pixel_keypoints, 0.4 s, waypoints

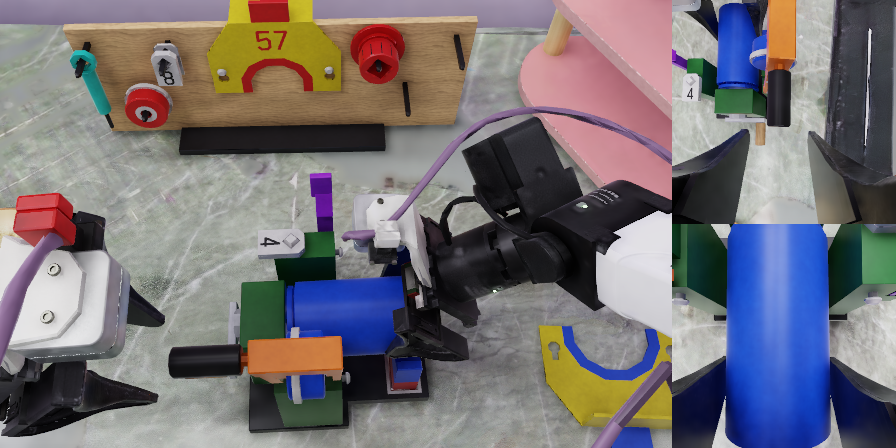R 55 86 634, -78 34 52, -4 -86 51, 76. L -124 84 412, 82 21 53, 4 90 -43, 49. Camera 706, -1 -51 -86

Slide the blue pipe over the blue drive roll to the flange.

R664582521558693521550578511 L115661500303772502312624497
